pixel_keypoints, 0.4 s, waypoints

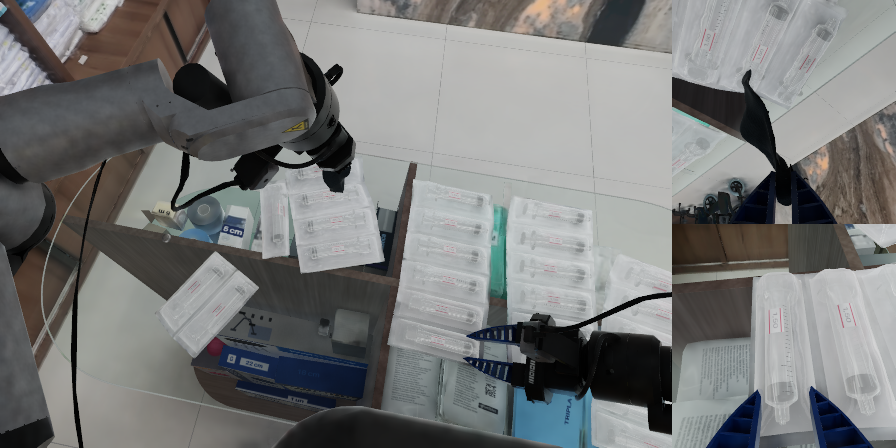R 215 195 700, -79 4 61, 27 -88 40, 29. L -9 -117 661, 19 5 98, -63 -76 16, 9. Camera 730, 0 -41 -91

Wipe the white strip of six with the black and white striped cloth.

R721703500636696509639677492 L436345494455377494464391496
